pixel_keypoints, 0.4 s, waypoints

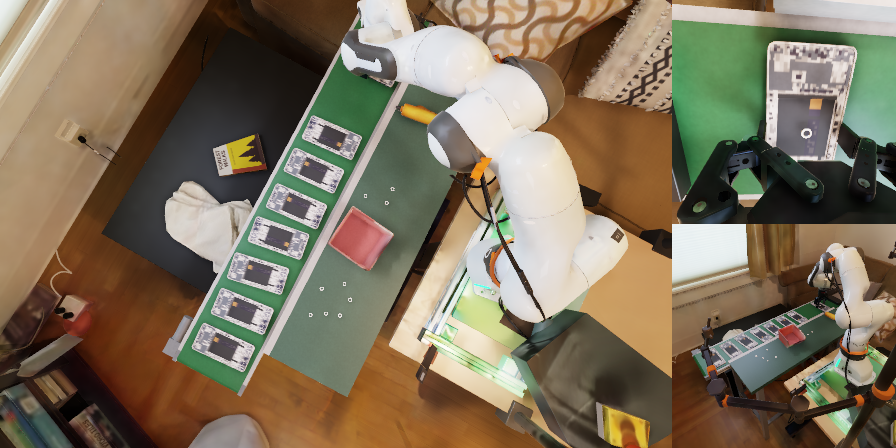R 109 -485 1202, -1 11 99, -45 89 -10, 80. Camera 1407, 0 -10 -100

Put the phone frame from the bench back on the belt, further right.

R539231507539252504530276508
